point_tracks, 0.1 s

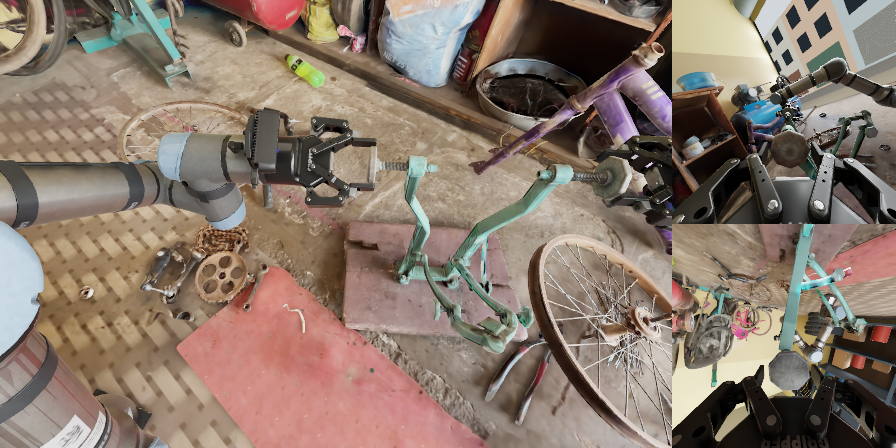R 410 -70 465, -100 -6 4, -7 91 -41, 76. L 56 -92 482, 100 5 -4, -6 99 -15, 69. Camera 751, -1 -57 -82
0: (693.7, 181.2, 0.460)
1: (600.9, 150.9, 0.485)
2: (619.6, 205.3, 0.446)
10: (295.0, 161.4, 0.486)
11: (370.9, 192.9, 0.475)
12: (373.2, 137.6, 0.488)

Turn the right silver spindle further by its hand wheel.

0: (693.5, 181.4, 0.461)
1: (601.0, 150.9, 0.485)
2: (619.1, 205.7, 0.447)
10: (295.2, 161.5, 0.487)
11: (371.7, 188.2, 0.462)
12: (372.3, 144.1, 0.503)
